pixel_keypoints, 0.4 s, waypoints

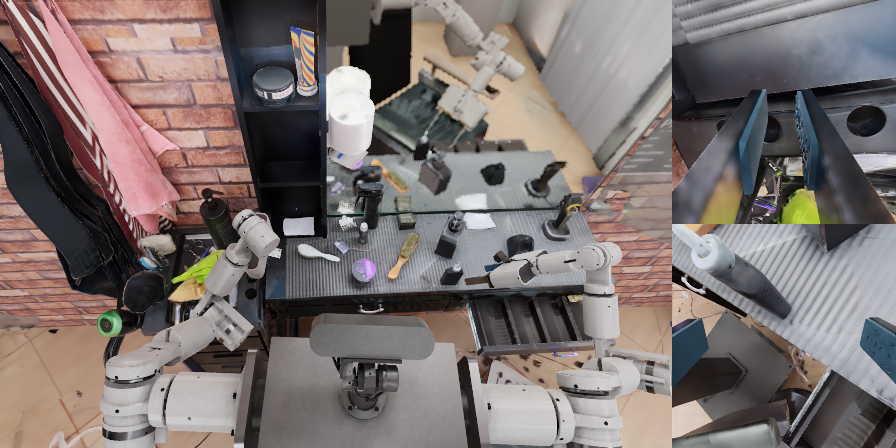R 427 151 1200, -52 23 82, 76 -31 57, 94. L -214 115 1234, 0 39 92, -12 91 -39, 16. Camera 1168, 2 -56 -83

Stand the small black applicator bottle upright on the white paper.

R673572534627593508637557517 L424536500430562502432549499
